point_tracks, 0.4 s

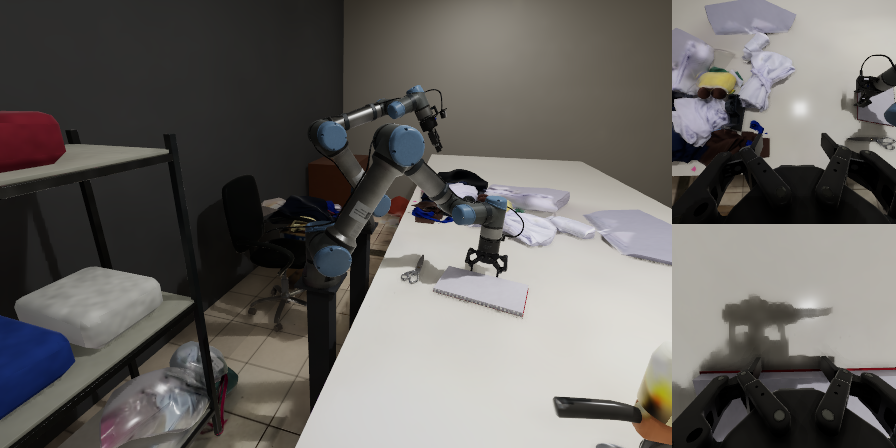R 583 207 1353, 0 94 35, 85 18 -50, 88. L 507 -357 1665, 45 88 16, -34 34 -88, 88. Camera 665, 0 -94 -35
0: (488.4, 248.7, 1.311)
1: (469.5, 273.0, 1.379)
2: (498.5, 280.1, 1.326)
10: (430.2, 127.8, 1.646)
11: (439.5, 152.3, 1.618)
12: (441.1, 148.9, 1.713)

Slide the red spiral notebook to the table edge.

0: (487.8, 251.2, 1.285)
1: (468.6, 275.7, 1.355)
2: (497.9, 283.4, 1.299)
